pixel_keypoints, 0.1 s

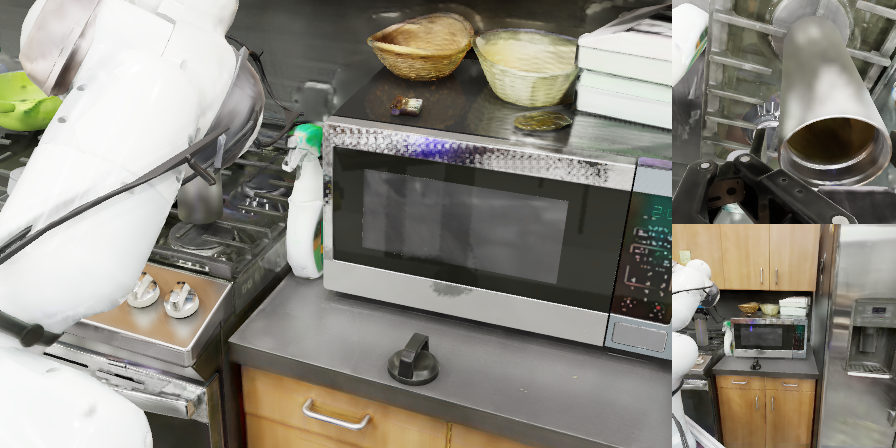R -224 -175 1375, 5 70 71, -99 -7 14, 89. Camera 780, 0 -88 -47

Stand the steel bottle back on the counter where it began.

R346253503392348503327343503
